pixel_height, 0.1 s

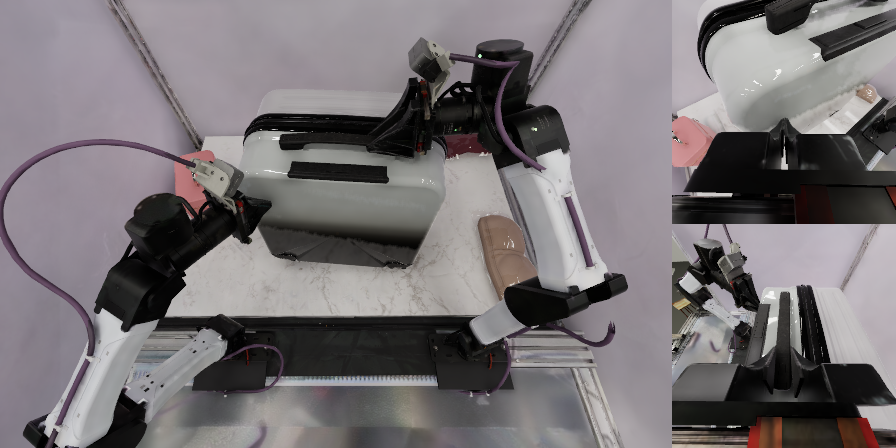R 55 378 385, -99 13 6, 6 1 100, 22. L -151 479 323, 59 19 78, 80 -1 -60, 0. Camera 856, -2 87 50, 100 3 0

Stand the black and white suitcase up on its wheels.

R376136488503501502478 L262205366500496504500
